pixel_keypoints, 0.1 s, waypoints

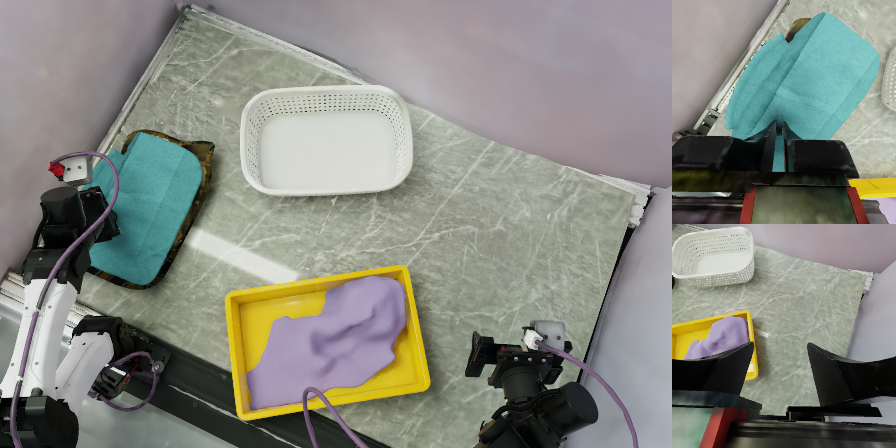R 275 187 980, 2 -72 69, 100 6 3, 86. L -447 -18 1175, -7 -47 88, 98 -20 -3, 9. Camera 1241, 0 -29 -96

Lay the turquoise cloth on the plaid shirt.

R691776492642672491705671490 L266533518286487517276491516
